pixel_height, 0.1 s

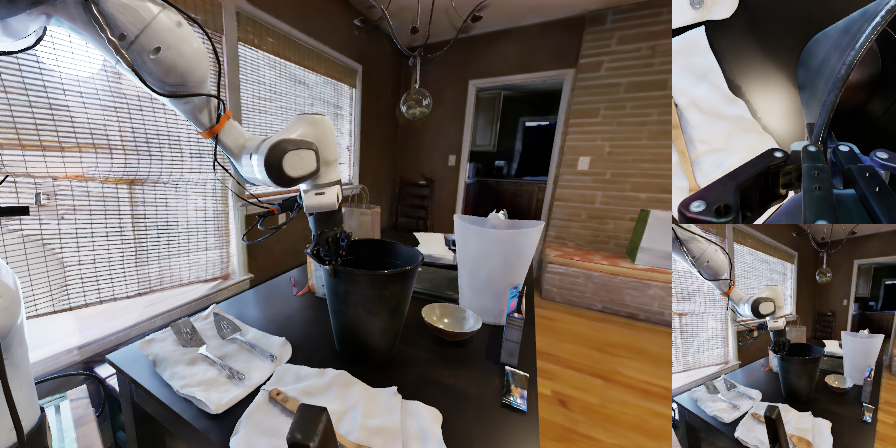R -2 258 661, 13 98 12, 70 -18 70, 5. Camera 510, 0 21 98, 100 -1 0

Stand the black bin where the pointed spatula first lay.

R332272252500499501495
